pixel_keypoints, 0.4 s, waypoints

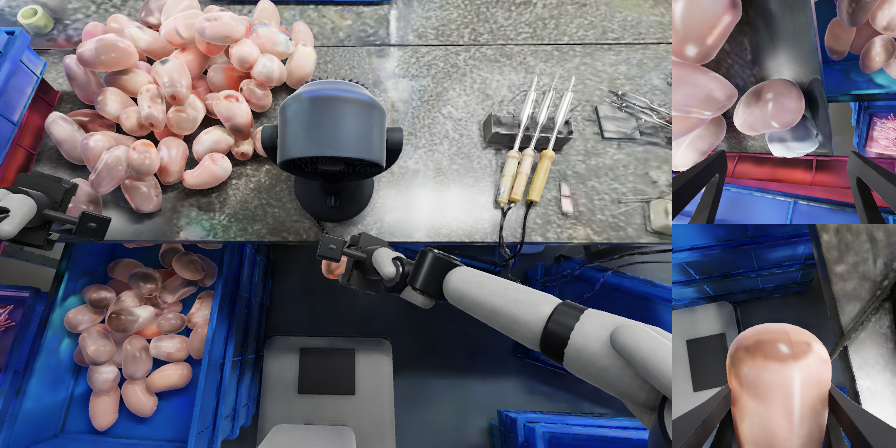R 17 84 669, -51 15 85, 22 -93 29, 50. L -505 -19 594, -29 5 96, -28 95 -14, 75. Camera 705, -2 -33 -94

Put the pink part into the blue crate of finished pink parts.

R460591535433620523436581520 L185475500216524499238447501
